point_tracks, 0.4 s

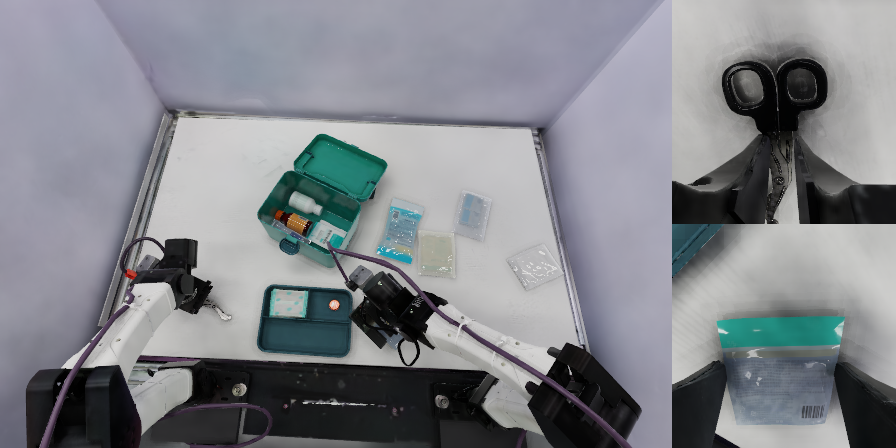R 118 227 824, -22 18 96, 69 -67 28, 75. L -335 185 841, -35 25 91, 39 -84 38, 19. Camera 866, 0 -39 -92
0: (406.4, 323.9, 0.709)
1: (372.4, 333.6, 0.811)
2: (398.0, 304.2, 0.837)
10: (197.9, 296.8, 0.732)
11: (203.1, 292.2, 0.848)
12: (194.4, 306.9, 0.833)

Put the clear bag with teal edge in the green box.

0: (418.4, 311.0, 0.584)
1: (377.5, 321.8, 0.688)
2: (404.2, 291.0, 0.711)
10: (185.9, 290.0, 0.624)
11: (194.7, 285.5, 0.740)
12: (186.7, 295.5, 0.731)
